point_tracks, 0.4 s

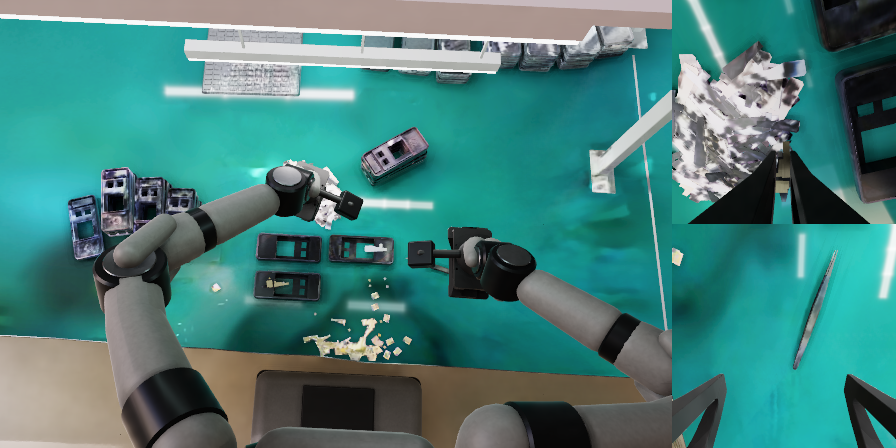R 218 84 1074, -9 30 95, 5 -95 31, 75. L -58 -34 1185, 0 31 95, -35 89 -29, 9. Camera 1169, 1 -31 -95
0: (479.3, 253.6, 0.960)
1: (458.4, 296.9, 1.059)
2: (457.7, 245.2, 1.088)
10: (303.3, 183.9, 1.071)
11: (303.9, 213.1, 1.181)
12: (309.2, 200.2, 1.189)

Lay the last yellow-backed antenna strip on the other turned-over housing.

0: (479.2, 253.4, 0.960)
1: (458.3, 296.9, 1.059)
2: (457.6, 244.8, 1.088)
10: (284.9, 207.3, 1.052)
11: (288.9, 233.4, 1.163)
12: (290.0, 222.0, 1.170)
